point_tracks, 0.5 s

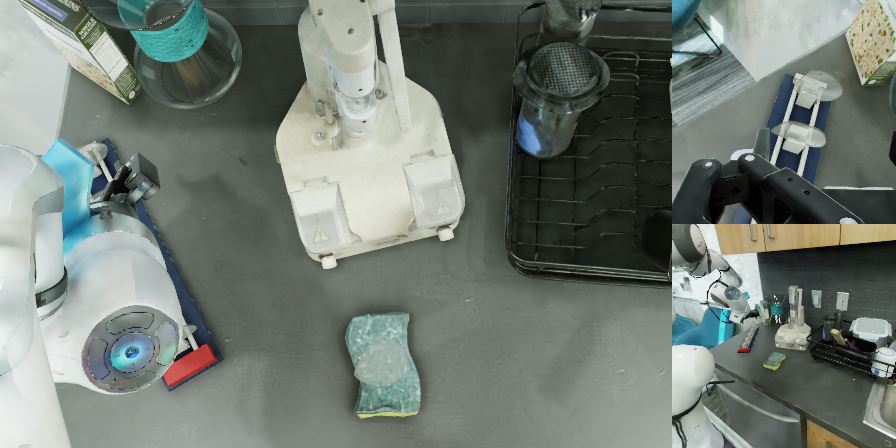R -264 -29 850, -35 -35 87, 68 -74 -2, 88. Camera 888, -10 -31 -95
0: (105.2, 238.1, 0.746)
1: (61.7, 234.0, 0.851)
2: (127.4, 161.6, 0.849)

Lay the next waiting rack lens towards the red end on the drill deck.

0: (101.4, 240.2, 0.805)
1: (57.2, 222.1, 0.906)
2: (137.6, 174.9, 0.913)
